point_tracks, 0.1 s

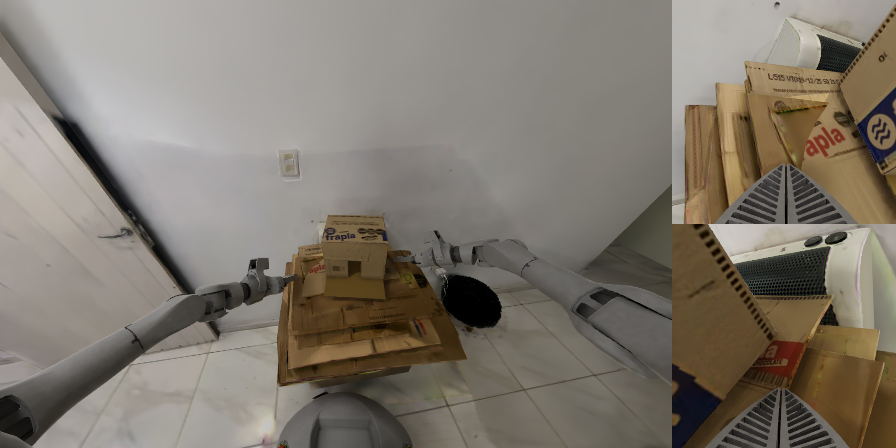R 262 156 855, -63 21 75, 76 -3 65, 0. L -169 217 802, 46 5 89, 87 -21 -44, 0. Base. Camera 1504, -1 -82 -58
0: (421.6, 257.1, 0.765)
1: (394.2, 259.6, 0.848)
2: (396.8, 259.0, 0.861)
10: (273.5, 282.7, 0.695)
11: (297.0, 276.3, 0.797)
12: (293.3, 276.7, 0.806)
base: (0.000, 0.000, 0.000)

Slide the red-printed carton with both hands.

0: (421.1, 257.7, 0.764)
1: (393.7, 260.1, 0.847)
2: (396.2, 259.5, 0.860)
10: (274.7, 282.6, 0.694)
11: (298.3, 276.3, 0.796)
12: (294.5, 276.7, 0.805)
